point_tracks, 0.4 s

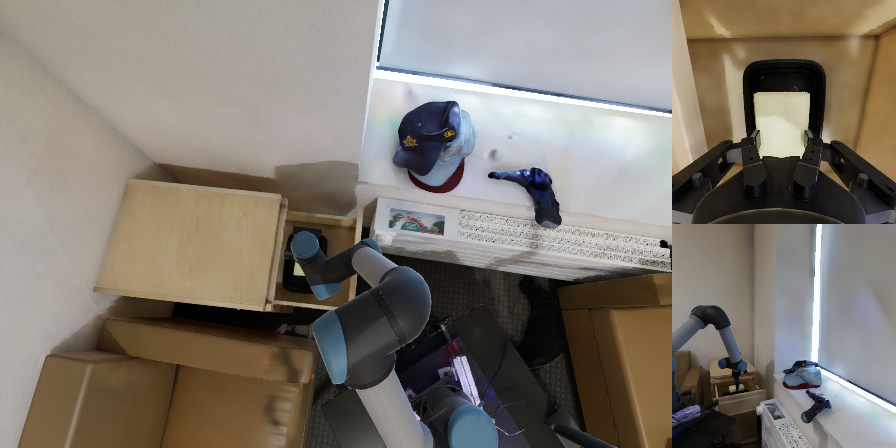R -109 123 1331, -8 23 97, 99 12 5, 54. Camera 1226, 0 -24 -97
0: (304.8, 253.7, 1.214)
1: (294.4, 257.9, 1.329)
2: (315.5, 260.3, 1.332)

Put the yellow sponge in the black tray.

0: (304.9, 257.4, 1.275)
1: (300.5, 261.9, 1.391)
2: (309.8, 262.9, 1.392)
